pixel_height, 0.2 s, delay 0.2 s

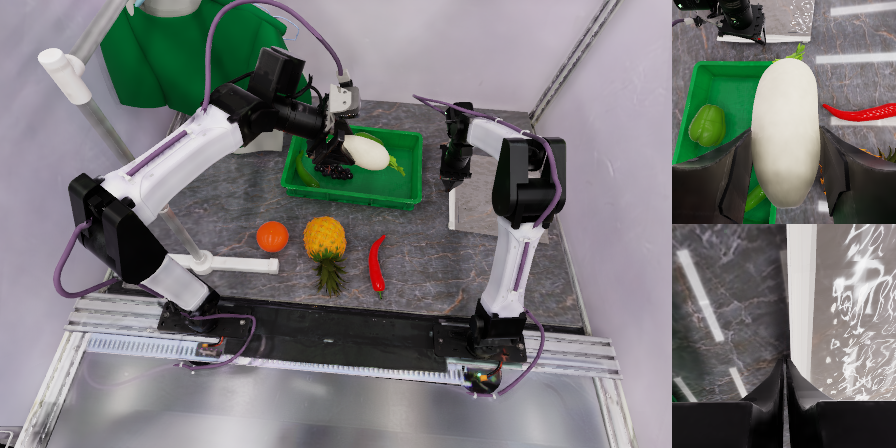R 332 819 586, 14 97 21, 98 -10 -19, 2. L 39 537 473, 90 43 5, -2 16 -99, 49. Camera 837, 2 87 49, 100 -2 0

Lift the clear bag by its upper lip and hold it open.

R455185023500499494501 L350147300500500500458
